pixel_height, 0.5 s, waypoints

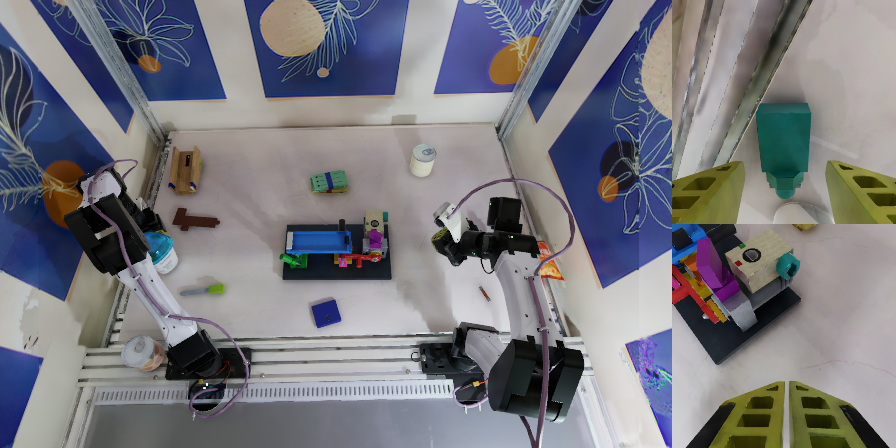R 230 804 426, -53 70 48, 67 0 74, 0. L -551 928 501, 6 99 -9, 86 -1 50, 49. Camera 949, -2 86 51, 100 2 0

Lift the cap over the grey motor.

R436239145500500500500 L152240012501499501501
